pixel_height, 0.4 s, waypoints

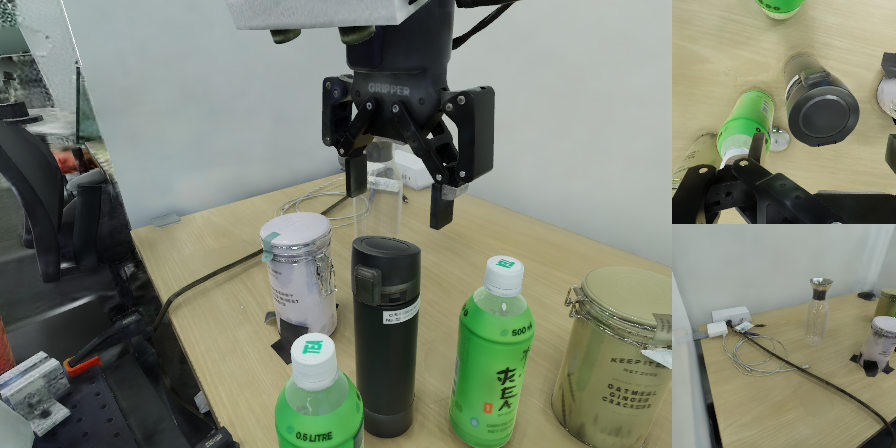R 44 146 313, 0 100 1, -68 -1 73, 88. Camera 404, -2 45 89, 100 5 0

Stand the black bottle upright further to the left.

R385279186500500500500
